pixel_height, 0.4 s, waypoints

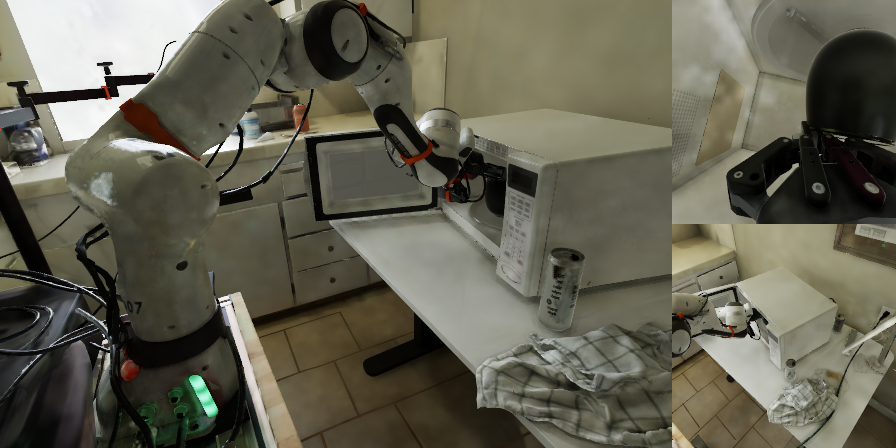R 446 333 921, 92 38 5, -14 22 97, 7. Camera 516, -4 42 91, 100 9 0

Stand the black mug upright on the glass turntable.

R515182173503502503493
